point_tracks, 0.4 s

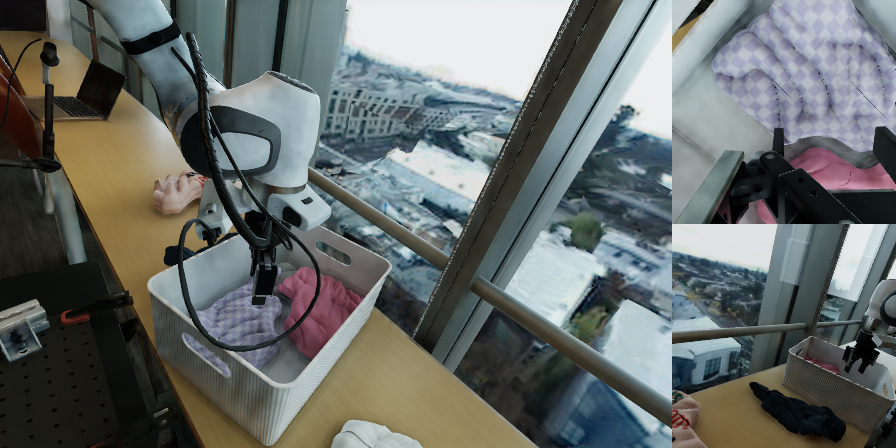R -138 110 583, -25 84 49, -24 -54 81, 67. Camera 552, 22 -85 -49
0: (267.2, 229.7, 0.525)
1: (258.7, 304.4, 0.548)
2: (256.1, 270.3, 0.618)

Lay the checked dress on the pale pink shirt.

0: (251.8, 259.2, 0.559)
1: (245.3, 328.5, 0.583)
2: (245.4, 293.8, 0.653)
